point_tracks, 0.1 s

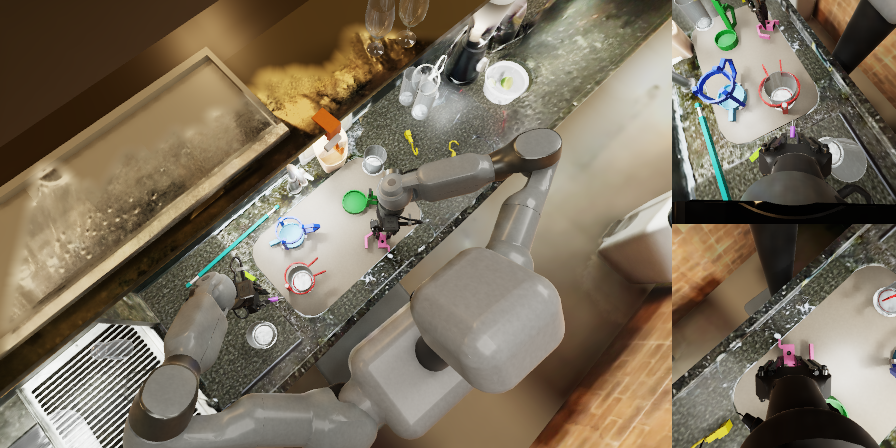R 155 50 1286, 2 45 89, -100 2 1, 26. L -213 231 1199, 32 19 93, 27 92 -28, 23. Camera 1272, 0 -29 -96
0: (385.6, 222.7, 1.179)
1: (388.8, 238.5, 1.286)
2: (375.2, 238.8, 1.287)
10: (248.1, 297.1, 1.088)
11: (269.9, 304.2, 1.193)
12: (266.9, 290.9, 1.205)

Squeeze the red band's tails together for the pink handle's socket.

0: (385.9, 221.5, 1.170)
1: (385.1, 237.7, 1.277)
2: (379.1, 237.7, 1.277)
10: (248.8, 295.6, 1.074)
11: (270.6, 303.1, 1.180)
12: (267.5, 289.6, 1.192)
